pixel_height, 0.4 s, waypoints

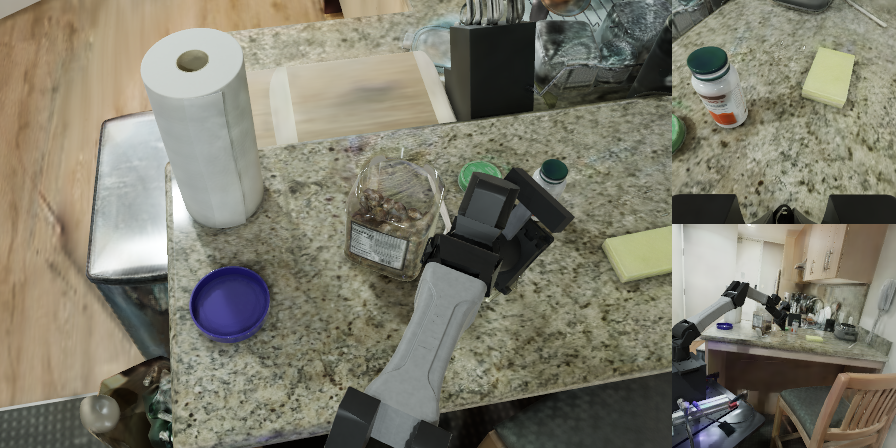R 257 762 437, 68 59 42, 54 -3 -84, 17. Camera 817, 0 83 56, 100 -1 0

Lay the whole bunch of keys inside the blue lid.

R506244146506488498496
